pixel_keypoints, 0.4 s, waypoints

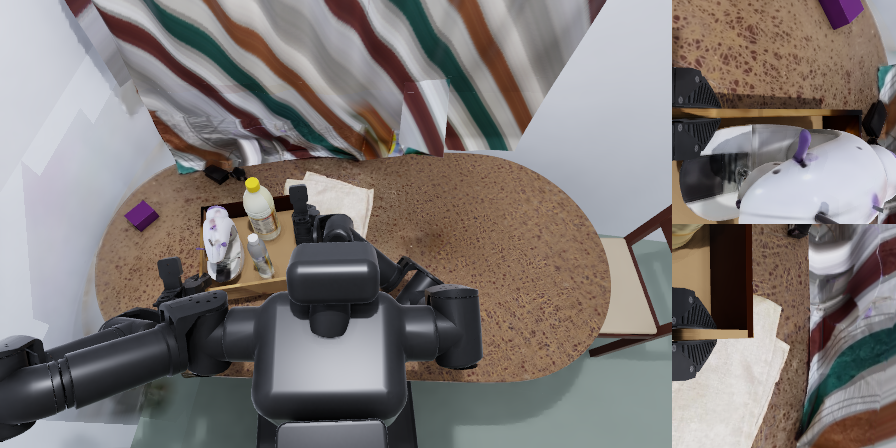R -98 -48 1276, -10 -30 95, 99 -14 6, 9. L -386 157 1149, -7 -16 98, 99 -13 5, 9. Camera 1206, -1 -47 -88

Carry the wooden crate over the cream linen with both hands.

R458507499453491498459489498 L345624496359601496353603496
